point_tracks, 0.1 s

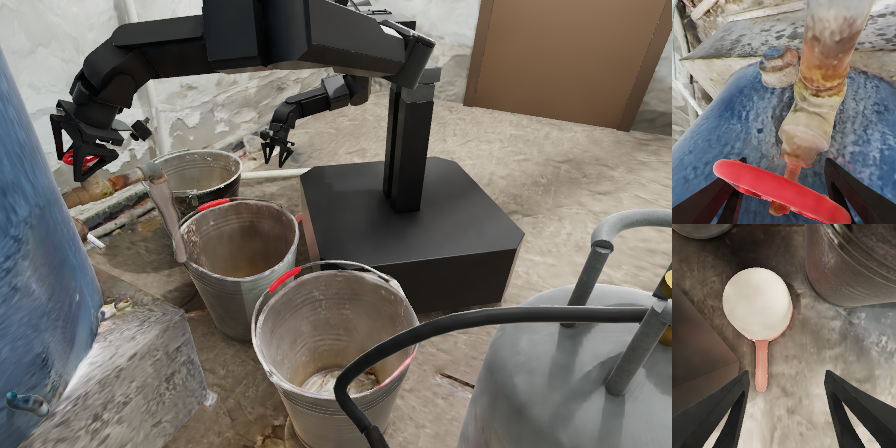R -229 -226 1546, -25 96 15, -86 -29 41, 59. L -444 -99 708, -55 78 31, 68 63 -37, 59. Base. Camera 956, 0 -83 -56
0: (281.3, 130.6, 1.529)
1: (282.6, 165.3, 1.530)
2: (265.3, 160.4, 1.563)
10: (99.1, 103.5, 0.671)
11: (83.4, 178.9, 0.693)
12: (62.3, 152.0, 0.723)
base: (0.000, 0.000, 0.000)

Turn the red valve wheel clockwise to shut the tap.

0: (281.3, 130.6, 1.529)
1: (282.7, 165.3, 1.530)
2: (265.3, 160.4, 1.563)
10: (102.3, 102.7, 0.669)
11: (81.5, 175.6, 0.694)
12: (67.8, 149.0, 0.727)
